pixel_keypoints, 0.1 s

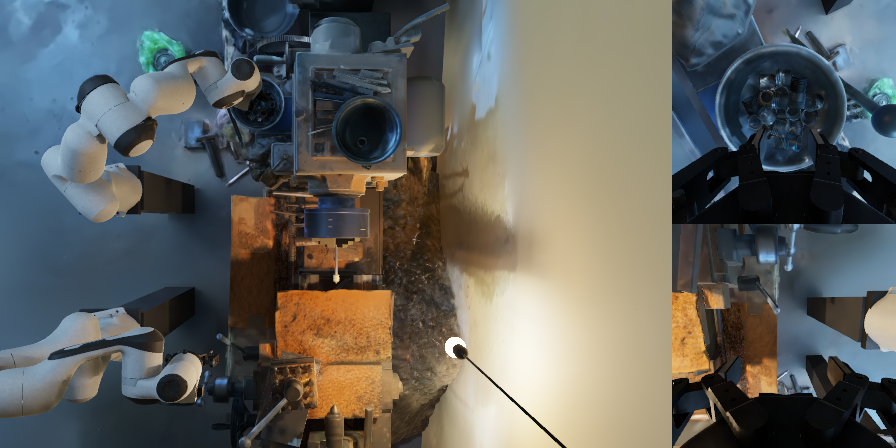R -418 388 1662, -8 -1 100, -100 -2 -8, 85. L -290 -452 1959, -5 0 100, -91 -40 -5, 42. Camera 1981, 3 0 -100

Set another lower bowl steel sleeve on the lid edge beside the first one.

L419294510415300510431311509
